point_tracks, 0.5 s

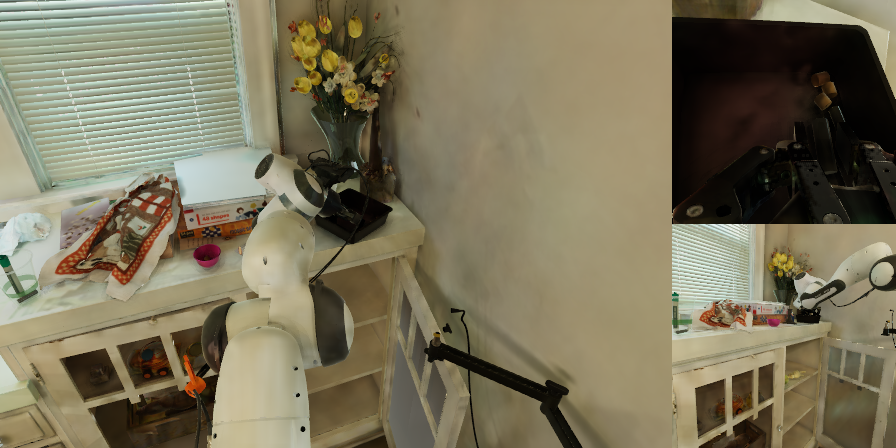R 57 -10 1201, 64 35 68, 61 31 -73, 28. Camera 718, 0 -82 -58
0: (328.6, 203.9, 1.119)
1: (351.1, 217.6, 1.219)
2: (362.2, 223.0, 1.184)

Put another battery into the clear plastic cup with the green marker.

0: (331.4, 205.7, 1.124)
1: (354.4, 218.5, 1.223)
2: (365.4, 224.1, 1.187)
